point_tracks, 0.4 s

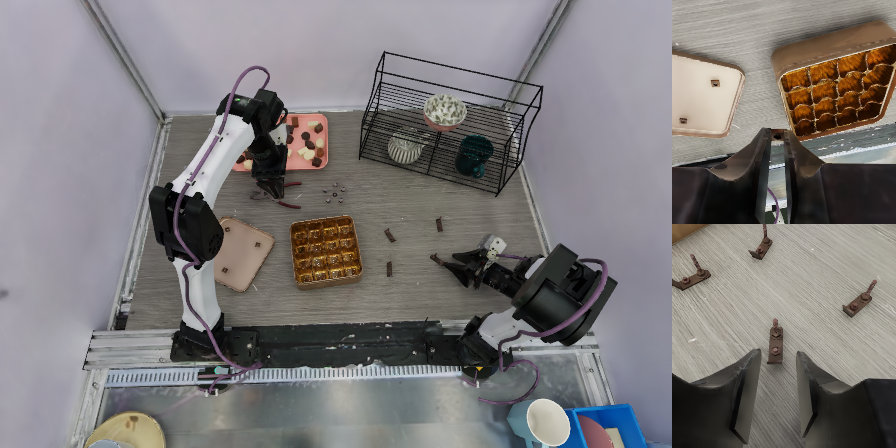R 303 95 948, -74 -45 50, 64 -69 34, 30. L -141 -81 903, 18 42 89, 98 -3 -18, 12. Camera 939, -1 -45 -89
0: (498.0, 285.6, 0.889)
1: (448.1, 267.9, 0.940)
2: (458.4, 254.0, 0.957)
10: (261.2, 163.7, 0.796)
11: (284.9, 190.9, 0.900)
12: (272.6, 191.5, 0.906)

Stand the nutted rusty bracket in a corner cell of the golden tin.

0: (491.9, 285.6, 0.904)
1: (442.5, 269.3, 0.956)
2: (453.9, 254.0, 0.975)
10: (261.2, 163.7, 0.796)
11: (282.6, 191.1, 0.901)
12: (274.8, 191.5, 0.905)
